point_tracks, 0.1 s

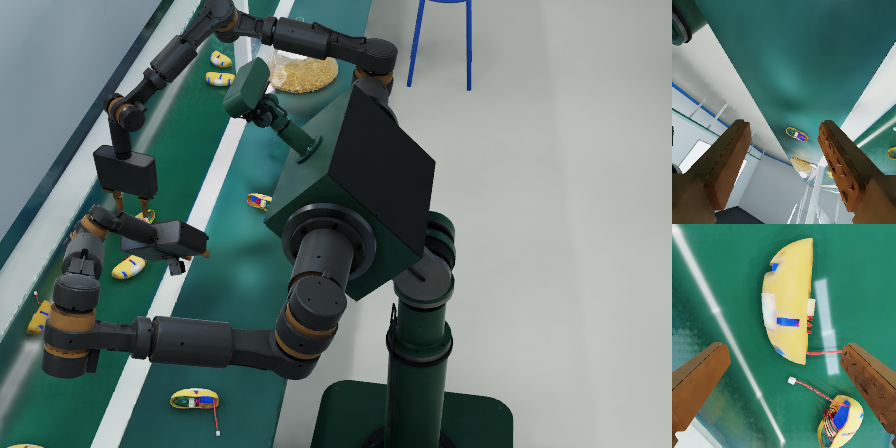R -479 -36 2138, 0 80 60, 92 24 -31, 61. L -286 63 1855, 46 28 84, -89 14 44, 36. Base. Camera 1331, 0 -79 -61
0: (125.4, 165.9, 2.065)
1: (117.9, 204.6, 2.150)
2: (147.1, 212.5, 2.125)
10: (158.9, 239.3, 1.754)
11: (184.6, 256.5, 1.867)
12: (207.2, 253.1, 1.842)
base: (0.000, 0.000, 0.000)

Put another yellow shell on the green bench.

0: (125.7, 169.7, 2.070)
1: (118.1, 208.1, 2.155)
2: (147.3, 216.0, 2.130)
10: (157.5, 241.4, 1.755)
11: (183.4, 259.3, 1.868)
12: (205.4, 259.5, 1.840)
base: (0.000, 0.000, -0.001)
